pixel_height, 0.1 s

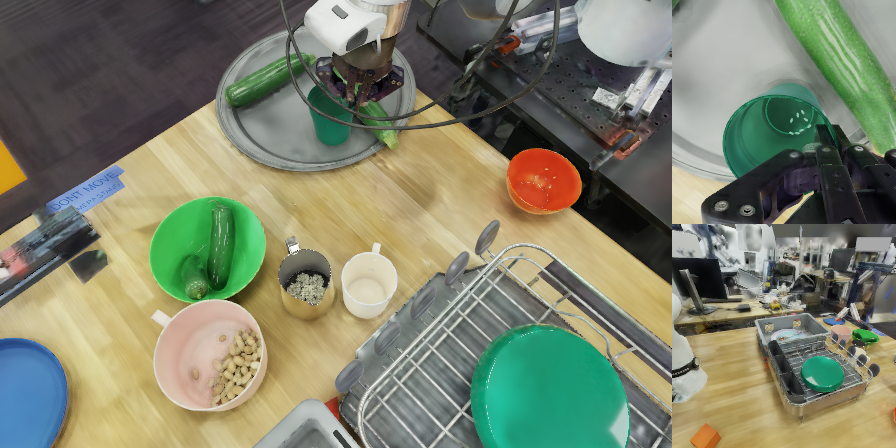R 28 556 481, -10 99 1, 99 10 -7, 6. Camera 626, 0 90 44, 100 0 0

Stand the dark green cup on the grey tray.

R352107070500498500494
